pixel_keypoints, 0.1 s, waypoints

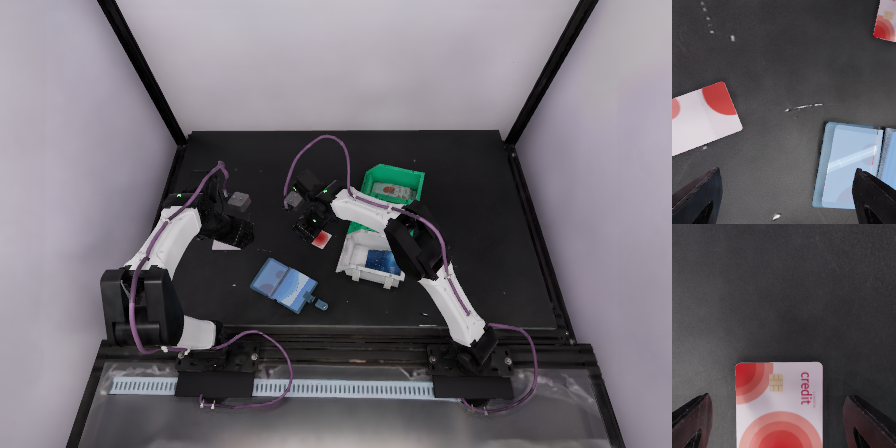R -81 8 1078, -33 30 90, 52 -74 43, 64. L -254 30 971, 24 26 94, 92 24 -30, 66. Camera 965, -2 -51 -86

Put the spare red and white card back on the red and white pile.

R484484501465519502479491499 L375503491413523496387514491
